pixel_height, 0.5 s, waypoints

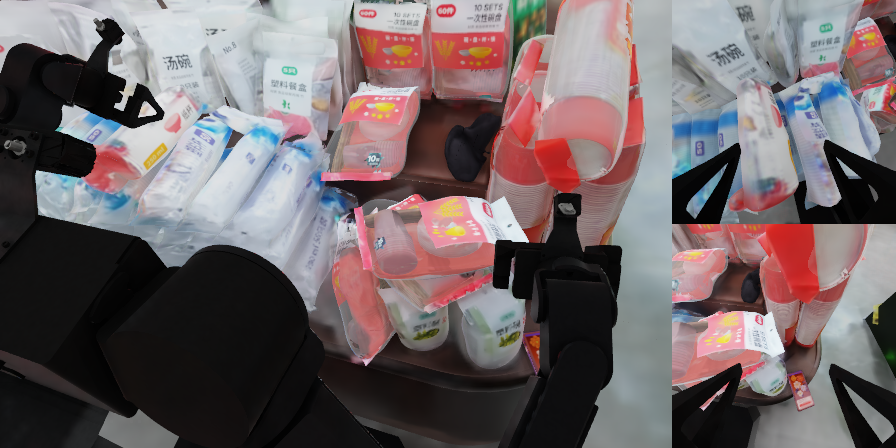R 202 577 383, 16 57 81, 98 0 -19, 100. L -413 433 657, 25 80 54, 85 9 -53, 99. Camera 966, -13 77 63, 99 16 0

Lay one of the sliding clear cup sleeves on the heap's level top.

R598283361488501503499 L145101535486498506499
